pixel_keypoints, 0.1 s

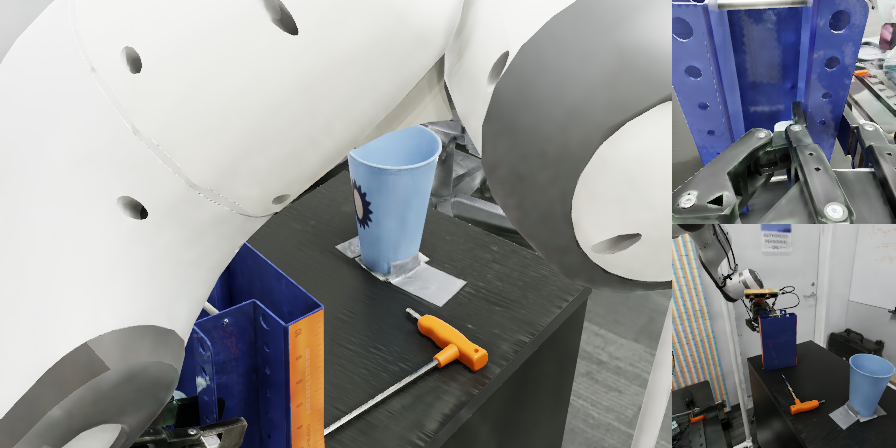R -81 134 688, 78 -5 62, 57 47 -68, 27. Camera 614, 0 -82 -57

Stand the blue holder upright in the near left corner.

R217841500362748508408832490
